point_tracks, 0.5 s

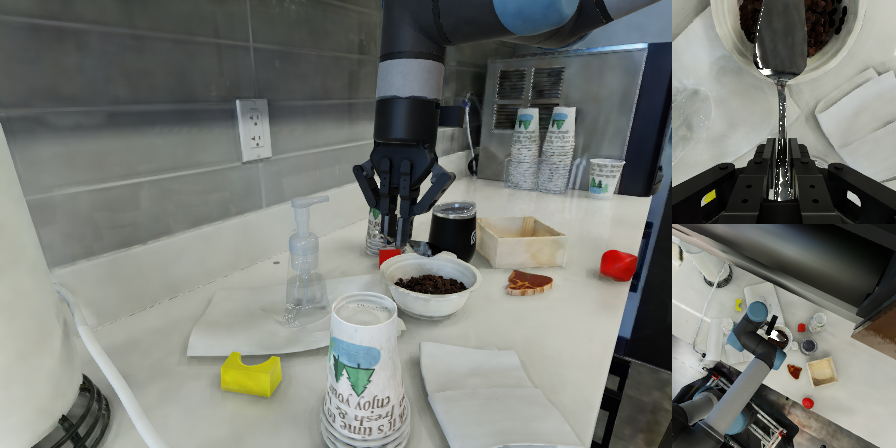R 76 7 472, -5 98 20, 82 16 -55, 10. Camera 317, -3 -95 -32
0: (405.1, 131.9, 0.447)
1: (385.6, 227.6, 0.480)
2: (407.5, 231.7, 0.463)

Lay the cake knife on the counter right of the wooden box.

0: (447.4, 67.6, 0.516)
1: (428.4, 154.1, 0.559)
2: (441.4, 155.9, 0.548)
